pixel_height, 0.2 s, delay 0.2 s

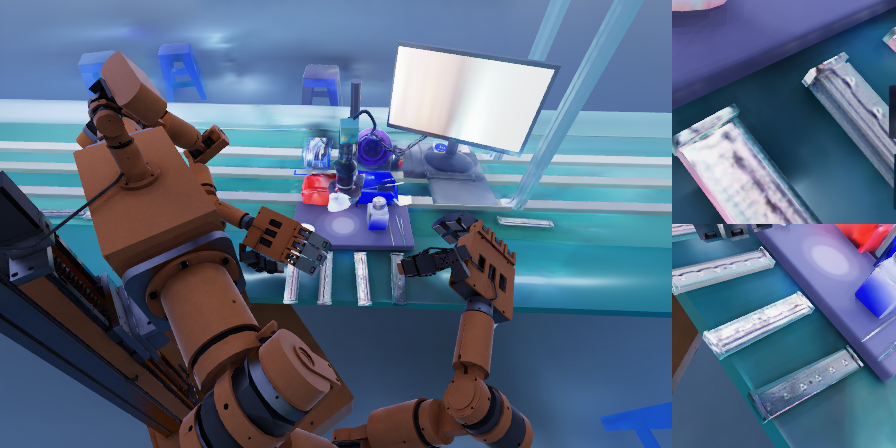R 180 581 435, -69 70 18, -71 -61 -35, 114, tips -129 -32 146, -226 -161 109, -204 -194 106, -176 -220 93. L -131 822 613, 3 92 39, 94 -16 29, 69, tips -133 55 132, -162 132 128, -137 161 128, -112 185 116. Camera 845, 0 72 69, 100 0 0

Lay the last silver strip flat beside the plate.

R420264264t500499500i500500500m500500500r500500500 L289262083489516478508t500498502i491508499m491508498r492508498
